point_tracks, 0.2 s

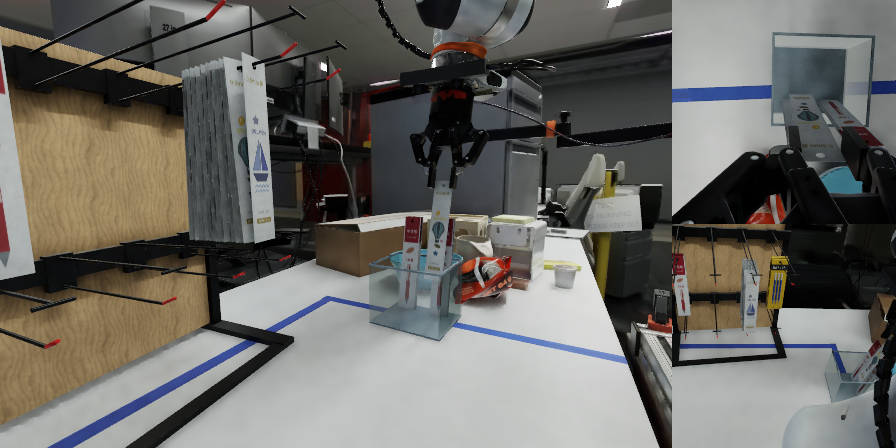R 193 -77 616, -12 99 -1, -81 -9 58, 33. Camera 267, -2 -99 -13
0: (449.8, 116.4, 0.616)
1: (457.0, 182.2, 0.601)
2: (428.2, 181.6, 0.631)

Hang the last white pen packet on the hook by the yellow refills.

0: (450.3, 77.0, 0.601)
1: (452.1, 143.8, 0.594)
2: (440.5, 144.7, 0.605)
